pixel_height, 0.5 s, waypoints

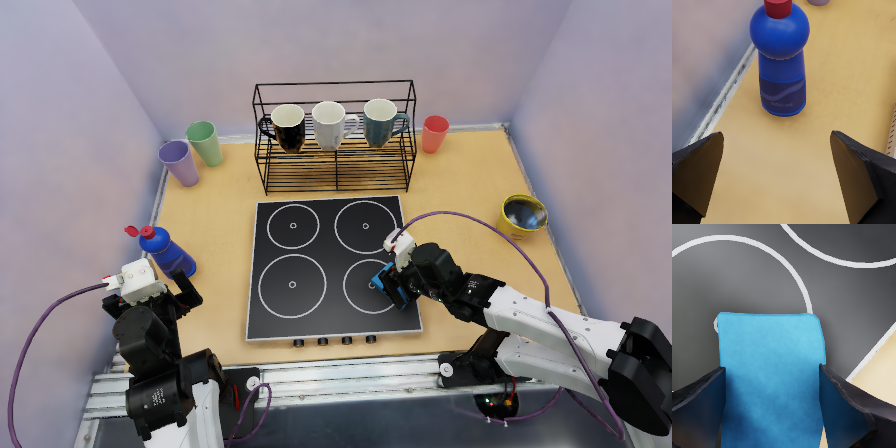R 128 809 338, -52 66 54, 71 -1 70, 65. L -363 677 272, -42 23 88, 90 -1 44, 84. Camera 879, -1 85 52, 100 2 0

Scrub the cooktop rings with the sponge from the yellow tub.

R390280058498497498459 L162287202499500500501
